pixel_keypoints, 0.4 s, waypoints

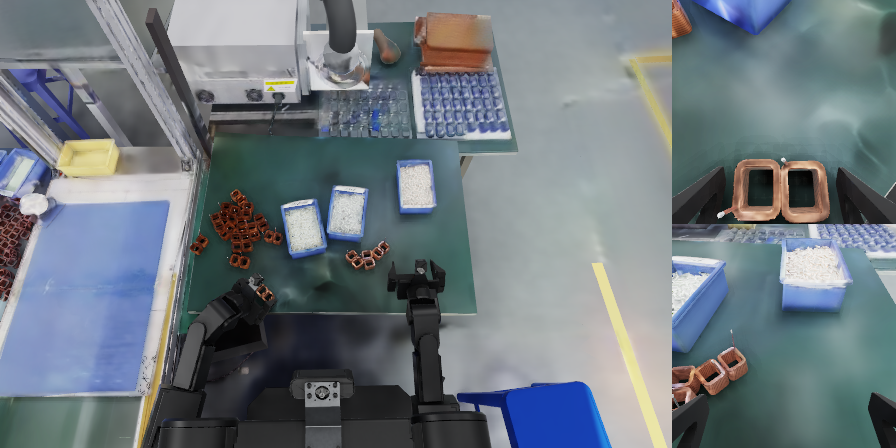R 206 110 1153, -2 -65 76, 100 -5 -1, 99. L -198 195 1197, 50 -17 85, 72 62 -31, 70. Camera 1175, 0 -44 -90

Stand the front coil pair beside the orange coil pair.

R582613501 L392618467435614468411579472
